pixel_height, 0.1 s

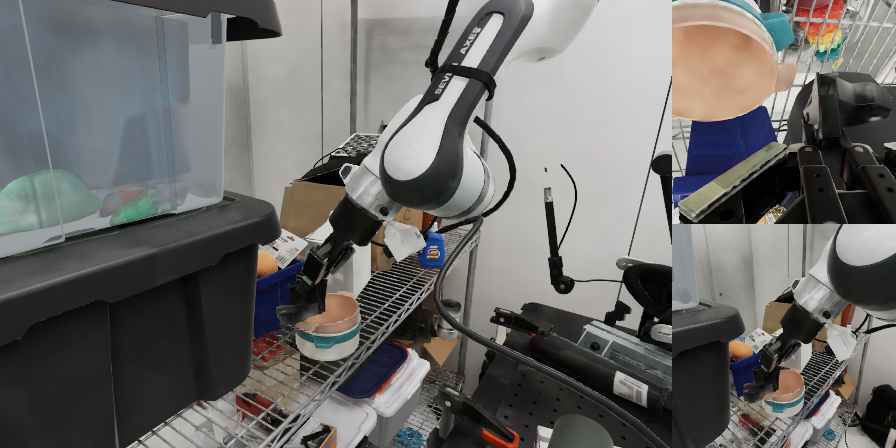R -47 297 595, -56 83 3, -38 -23 -90, 15. Camera 453, 0 30 95, 100 0 0

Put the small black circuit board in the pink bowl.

R328269157515481503485
